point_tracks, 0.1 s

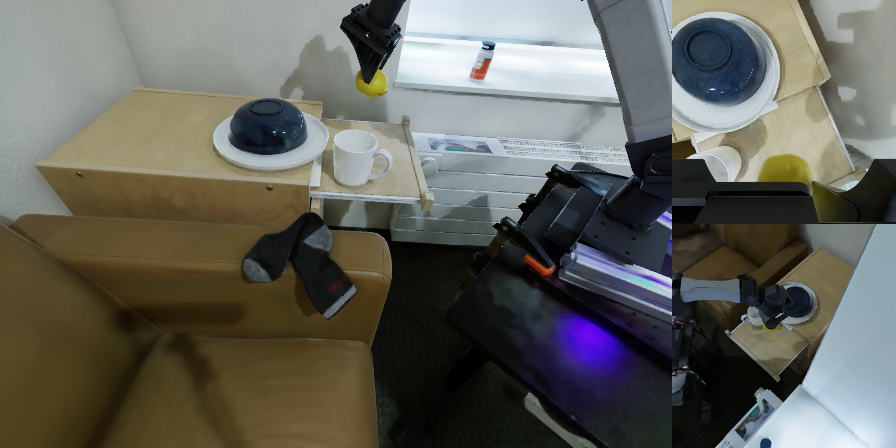R 82 -325 648, -40 48 78, 43 -66 62, 57. Camera 390, 6 -69 -72
0: (406.3, 17.6, 0.554)
1: (367.3, 80.2, 0.624)
2: (379.7, 67.9, 0.672)

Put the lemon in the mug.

0: (405.9, 10.7, 0.492)
1: (364.9, 82.8, 0.557)
2: (373.4, 69.5, 0.604)
